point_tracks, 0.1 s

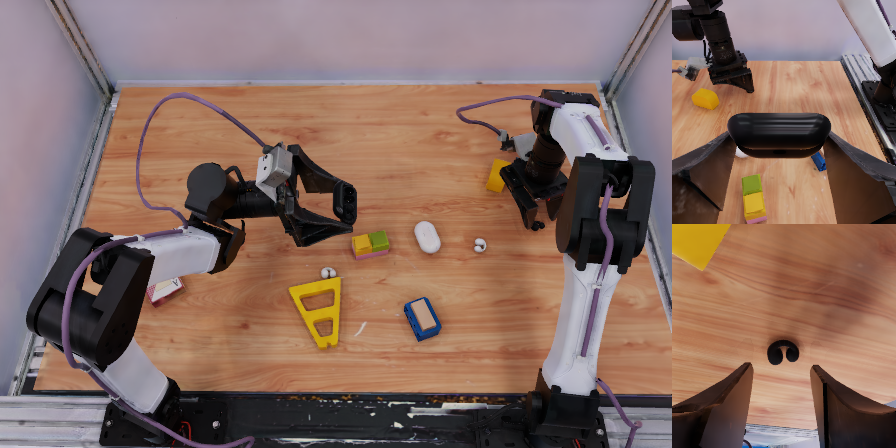R 389 -15 1054, 4 57 82, 94 -31 17, 49. L 13 -28 835, 99 -6 -15, -2 86 -51, 68. Camera 943, -3 -50 -86
0: (556.4, 176.3, 0.955)
1: (522.5, 222.0, 1.048)
2: (553.7, 211.0, 1.059)
10: (268.0, 211.0, 0.853)
11: (343.8, 230.8, 0.813)
12: (344.7, 182.1, 0.858)

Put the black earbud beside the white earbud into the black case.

0: (554.8, 179.3, 0.964)
1: (521.6, 223.9, 1.057)
2: (552.6, 212.6, 1.069)
10: (268.1, 211.1, 0.853)
11: (344.0, 219.1, 0.823)
12: (344.5, 193.0, 0.848)
